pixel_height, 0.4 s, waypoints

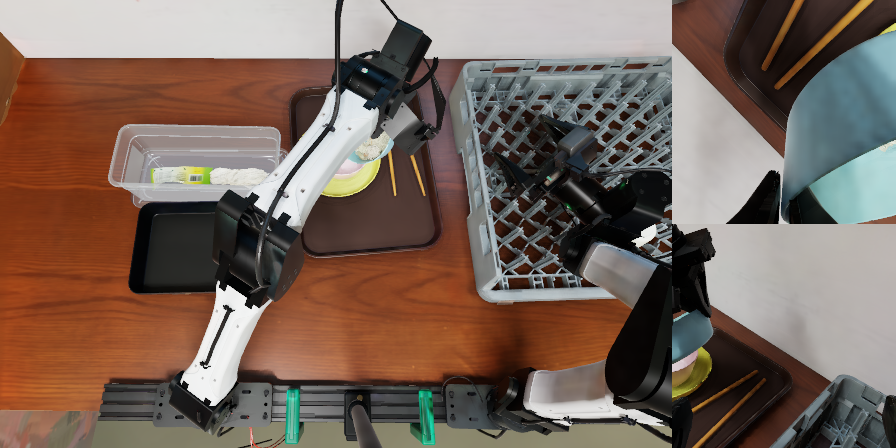R 303 577 347, -61 3 79, 77 -24 60, 90. L 82 630 450, 14 83 53, -66 48 -58, 5. Camera 792, 0 94 33, 100 0 0

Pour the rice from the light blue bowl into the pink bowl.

R522141215500500500501 L385091185508503492495
